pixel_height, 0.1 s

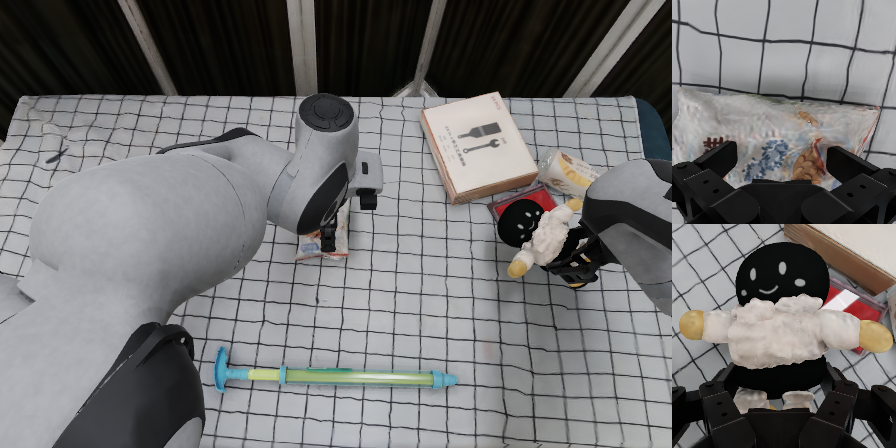R 387 713 246, -22 96 18, 63 0 77, 69. L -10 800 339, -1 100 -2, 3 -2 -100, 85. Camera 823, 1 93 38, 100 -1 0

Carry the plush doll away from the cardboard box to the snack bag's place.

R565250114501497502460 L356228026502499499501
